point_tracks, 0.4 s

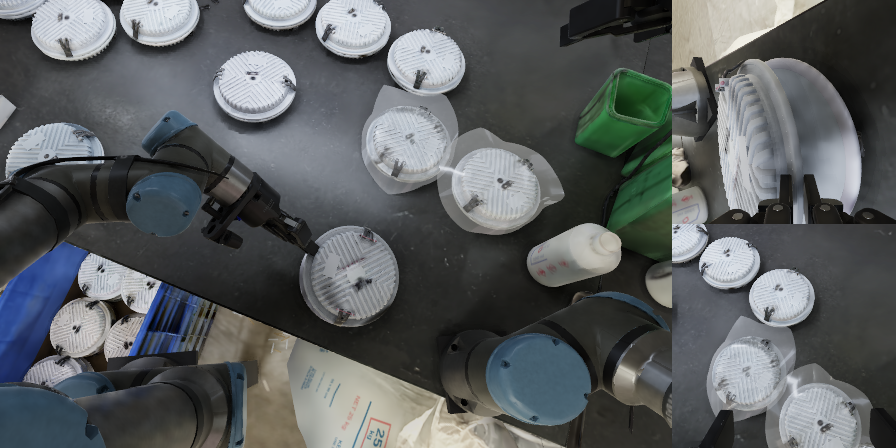R 303 -217 426, -11 -19 98, 99 -9 9, 87. L -49 44 693, 62 58 53, -60 -8 79, 10. Camera 757, 4 -32 -95
0: (714.7, -9.4, 0.309)
1: (555.7, 37.7, 0.421)
2: (642.2, 33.2, 0.431)
10: (263.4, 209.0, 0.629)
11: (305.4, 246.4, 0.705)
12: (314.2, 248.6, 0.681)

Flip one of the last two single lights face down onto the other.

0: (714.8, -9.4, 0.309)
1: (555.7, 37.6, 0.421)
2: (642.4, 33.1, 0.431)
10: (263.9, 214.3, 0.658)
11: (303.6, 249.2, 0.735)
12: (309.5, 251.0, 0.719)
